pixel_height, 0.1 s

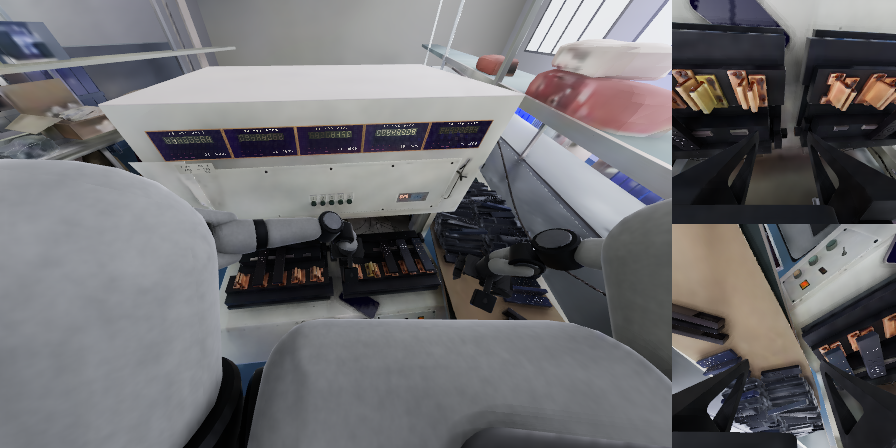R 413 536 271, 9 99 11, -85 2 52, 88. L 27 567 388, -11 96 25, -99 -8 -11, 59. Base. Camera 715, 0 72 70, 100 0 0

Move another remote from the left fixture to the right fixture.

R471283179500500500502 L328259149499501497501 B500500500
